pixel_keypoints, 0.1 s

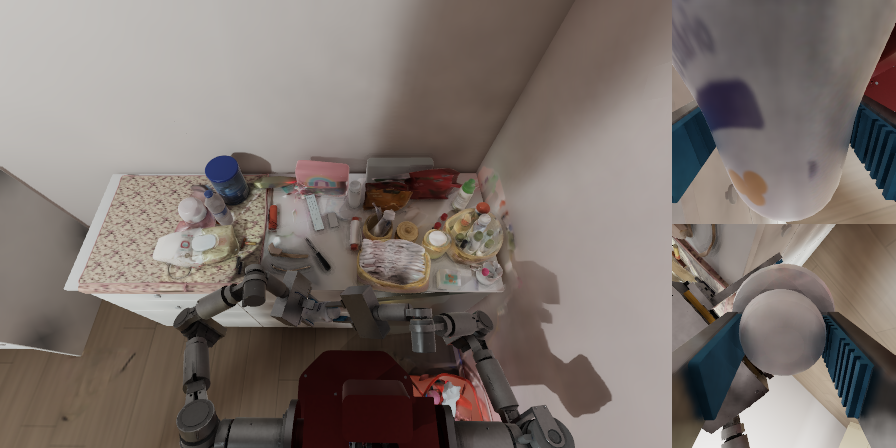R -4 268 985, -70 18 69, 41 89 18, 41. L -76 292 1064, 46 55 69, -27 83 -48, 64. Camera 1128, -2 -48 -88

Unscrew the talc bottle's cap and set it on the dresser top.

R529631496498627499502634495 L457611498475642508480622489
